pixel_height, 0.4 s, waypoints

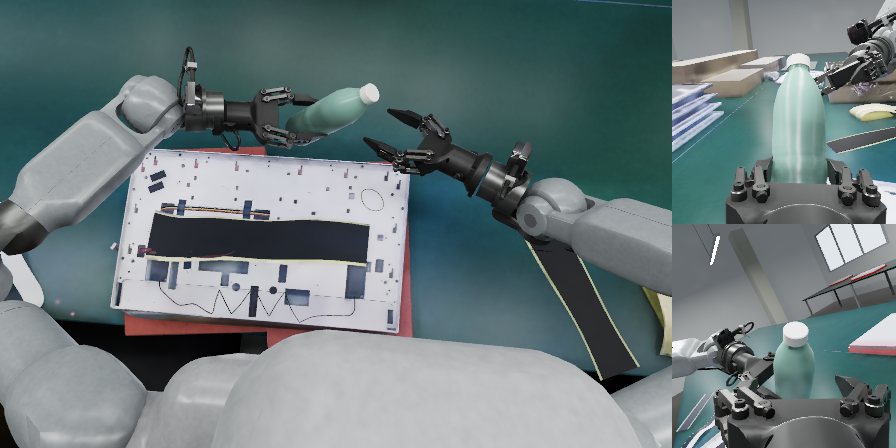R 72 782 349, -86 11 50, 50 41 76, 89. L -26 835 384, 96 27 8, 7 5 -100, 60. Camera 1073, 0 97 22, 100 0 0

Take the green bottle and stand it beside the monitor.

R339110277500500500501 L321120238500500500460
